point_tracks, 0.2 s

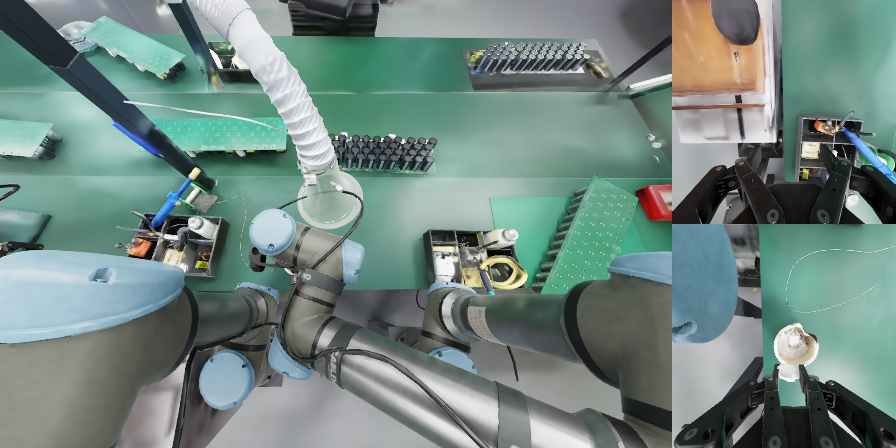R -102 117 643, -1 34 94, -1 -94 34, 32. L -689 135 519, -1 33 94, 0 -94 33, 87. Camera 789, 1 -33 -94
0: (294.8, 255.4, 0.530)
1: (301.3, 272.3, 0.634)
2: (302.1, 254.8, 0.651)
10: (-29.4, 274.5, 0.406)
11: (59.2, 258.0, 0.537)
12: (39.5, 304.0, 0.501)

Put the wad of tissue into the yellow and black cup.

0: (284.9, 249.3, 0.538)
1: (293.1, 264.2, 0.645)
2: (293.8, 252.6, 0.657)
10: (-29.4, 274.5, 0.406)
11: (59.2, 257.9, 0.537)
12: (39.5, 304.0, 0.501)
